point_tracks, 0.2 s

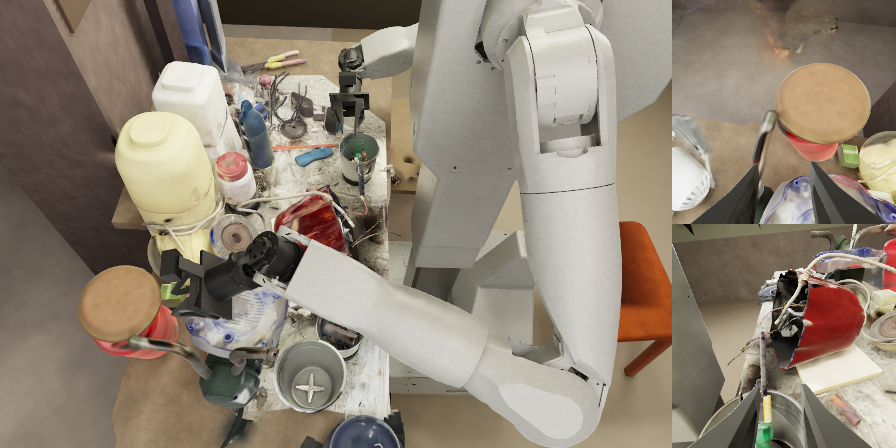R 33 -240 1318, -4 90 -42, -100 0 10, 29. L -261 130 865, -82 39 43, -11 -84 54, 36. Camera 1152, 0 -54 -84
0: (350.1, 91.4, 1.369)
1: (358.5, 129.0, 1.316)
2: (339.2, 129.4, 1.321)
10: (231.4, 277.8, 0.813)
11: (179.4, 287.3, 0.880)
12: (177.7, 318.2, 0.850)

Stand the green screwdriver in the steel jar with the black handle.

0: (350.3, 82.7, 1.372)
1: (362.7, 120.1, 1.318)
2: (335.1, 120.7, 1.325)
10: (231.5, 277.8, 0.813)
11: (179.5, 287.2, 0.880)
12: (177.7, 318.2, 0.850)
